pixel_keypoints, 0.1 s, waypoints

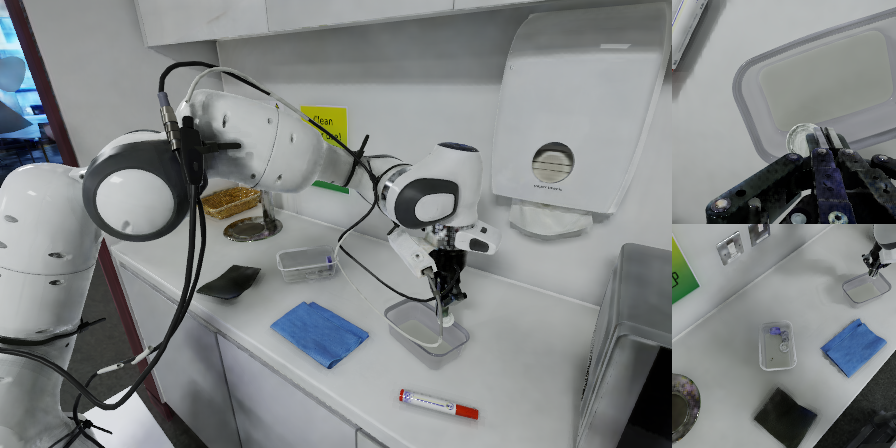R 217 180 739, 5 91 41, -22 -40 89, 5. Camera 574, -4 -91 -42

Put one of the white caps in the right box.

R606571515603648518599640511
